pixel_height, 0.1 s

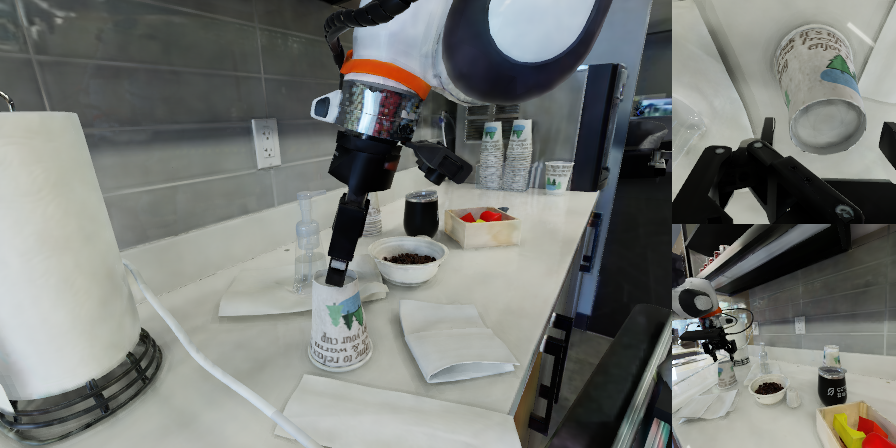R -7 177 381, -27 96 3, -14 0 -99, 78. Camera 302, -2 30 96, 100 6 0

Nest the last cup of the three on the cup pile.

R336283105500500499499
